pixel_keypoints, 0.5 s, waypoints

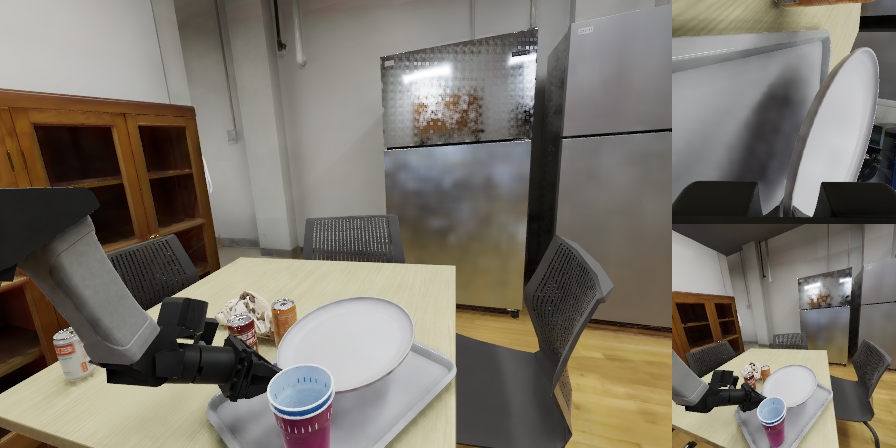R -87 265 563, 76 30 58, 30 -95 9, 8. Camera 452, -8 -97 -23

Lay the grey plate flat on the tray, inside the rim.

R387727514451742513455725511
